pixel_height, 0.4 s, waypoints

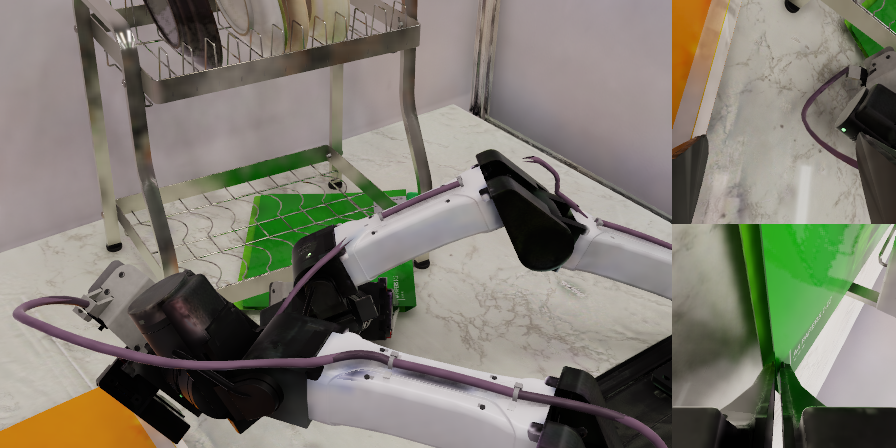R 68 801 1030, 15 54 83, 2 -84 54, 3. L -148 657 748, -42 44 79, 60 -53 61, 84. Camera 826, 0 54 84, 100 0 0

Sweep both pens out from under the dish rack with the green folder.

R386308025499500501497 L191365170500500500500
